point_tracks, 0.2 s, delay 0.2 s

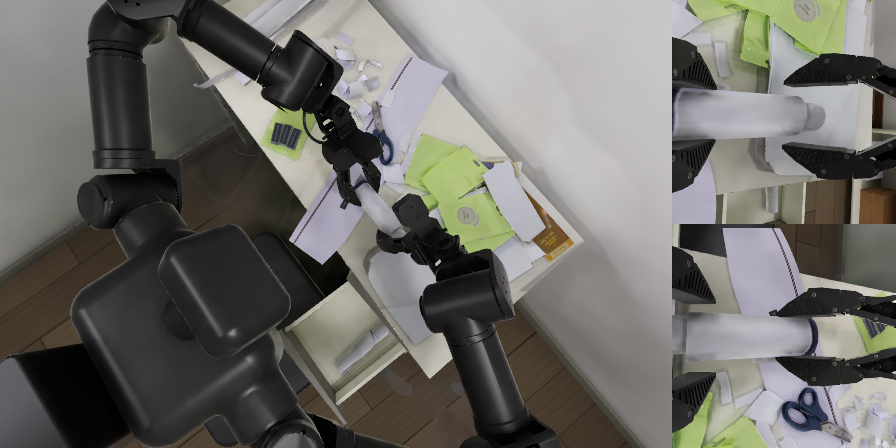R 133 3 886, -31 -21 93, 78 -62 12, 66. L 70 -70 911, 36 60 71, -78 62 -12, 44. Camera 997, 0 -20 -98
0: (419.7, 238.1, 0.775)
1: (379.0, 236.7, 0.881)
2: (407.0, 214.0, 0.891)
10: (348.3, 158.4, 0.825)
11: (354.9, 202.9, 0.907)
12: (375.6, 186.5, 0.915)

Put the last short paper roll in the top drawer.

0: (415.0, 237.1, 0.791)
1: (379.6, 232.7, 0.898)
2: (398.3, 217.4, 0.906)
10: (348.3, 158.3, 0.825)
11: (357.8, 200.5, 0.908)
12: (372.7, 188.8, 0.913)
